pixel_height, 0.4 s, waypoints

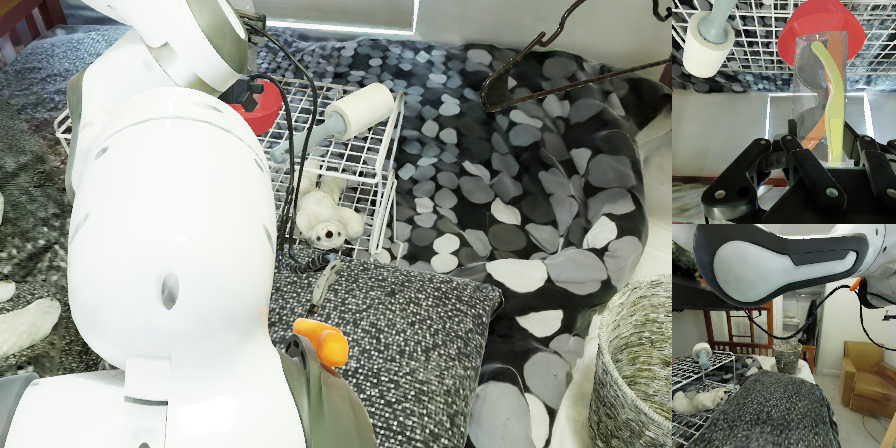R -143 390 754, 18 62 76, -97 1 23, 45. Camera 900, -1 71 70, 100 1 0

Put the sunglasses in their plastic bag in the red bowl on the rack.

R244043475498499502460
